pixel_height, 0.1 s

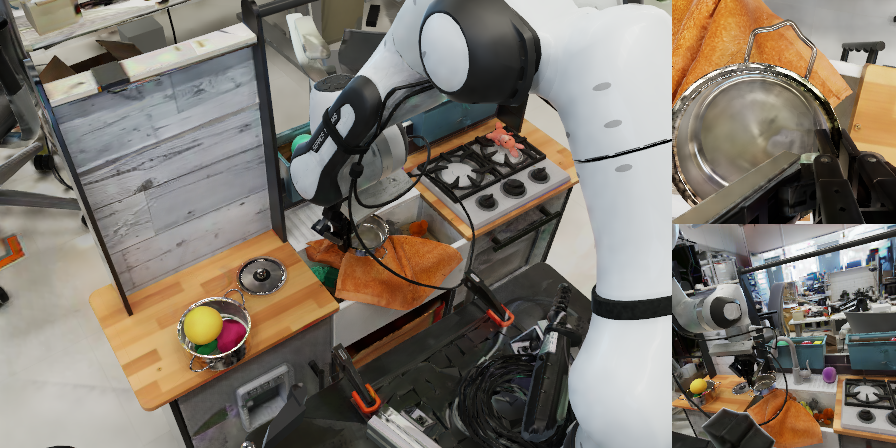R 17 890 793, 6 100 -7, -72 -1 -69, 9. Camera 992, 0 72 69, 100 0 0

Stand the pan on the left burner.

R367229113499482498491
